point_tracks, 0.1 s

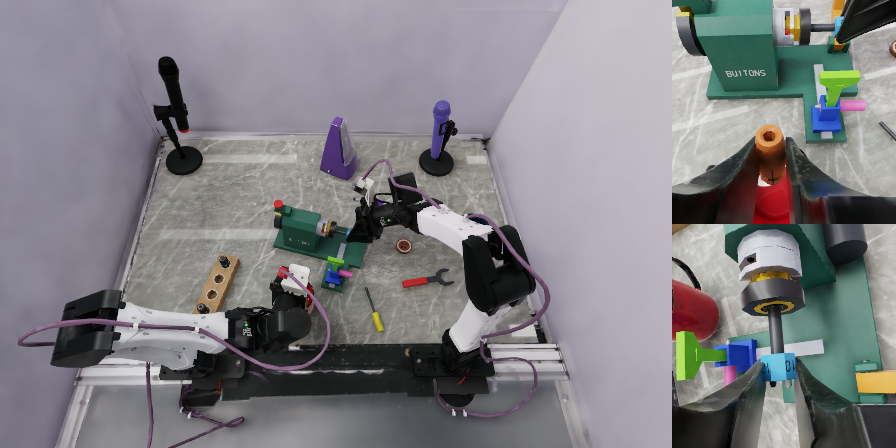R 43 25 990, -87 17 46, 31 -53 79, 24. L -88 132 875, 23 -69 69, 97 25 -6, 22. Camera 978, 3 -51 -86
0: (394.2, 225.9, 0.936)
1: (349.6, 238.1, 0.973)
2: (354.2, 229.0, 1.008)
10: (282.2, 323.8, 0.792)
11: (307.2, 281.9, 0.874)
12: (290.2, 277.3, 0.877)

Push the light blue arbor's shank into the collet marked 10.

0: (392.6, 225.5, 0.937)
1: (349.3, 235.2, 0.983)
2: (351.4, 231.1, 0.999)
10: (282.2, 323.8, 0.792)
11: (302.8, 280.7, 0.874)
12: (294.7, 278.5, 0.876)
